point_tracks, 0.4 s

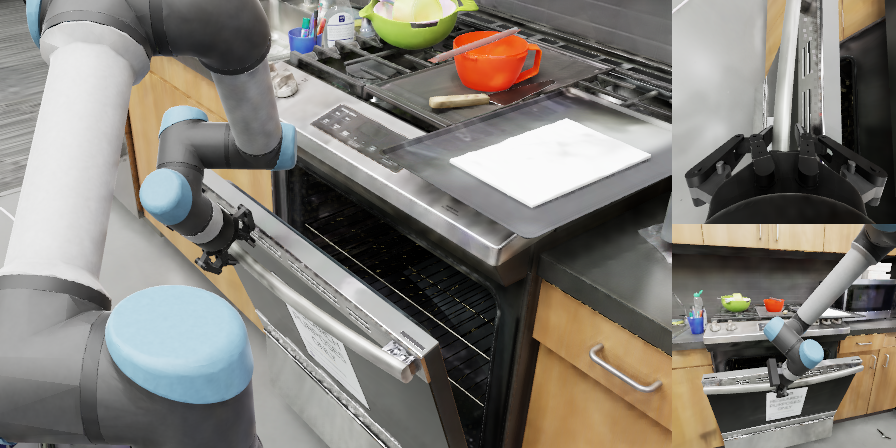R -176 48 1429, 30 33 90, 62 -78 8, 34. Camera 649, 0 -85 -52
0: (212.3, 229.1, 1.321)
1: (231.9, 261.2, 1.427)
2: (250.0, 238.4, 1.431)

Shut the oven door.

0: (224.7, 215.7, 1.327)
1: (242.7, 248.7, 1.432)
2: (261.1, 226.4, 1.437)
